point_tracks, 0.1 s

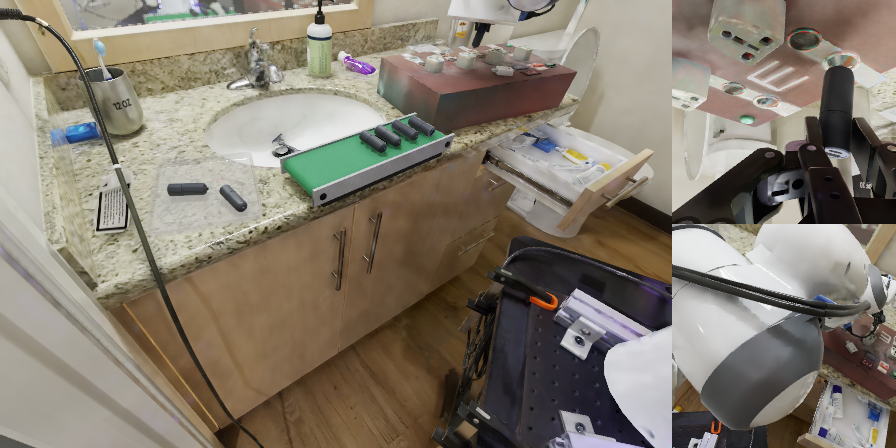R 359 -485 793, 31 9 95, -89 -32 32, 23. Camera 354, 4 -71 -70
0: (490.6, -13.5, 0.679)
1: (492.7, 25.9, 0.786)
2: (474.5, 23.7, 0.800)

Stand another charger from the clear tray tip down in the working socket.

0: (486.1, -12.8, 0.692)
1: (484.3, 25.0, 0.803)
2: (476.0, 23.7, 0.809)
